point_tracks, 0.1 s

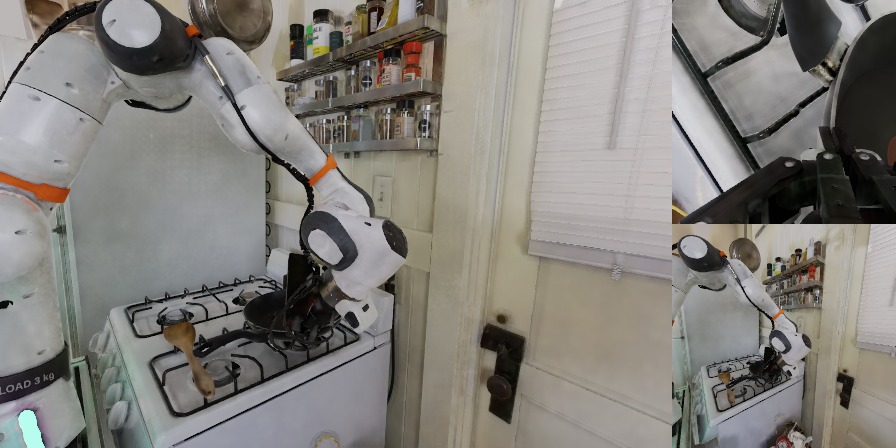R -96 237 727, -57 63 53, -5 -68 74, 3. Camera 464, 3 -98 -17
0: (322.1, 304.4, 0.663)
1: (292.4, 336.2, 0.719)
2: (292.8, 326.6, 0.736)

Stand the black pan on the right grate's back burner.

0: (327.1, 306.8, 0.665)
1: (297.5, 337.4, 0.723)
2: (297.6, 329.1, 0.737)
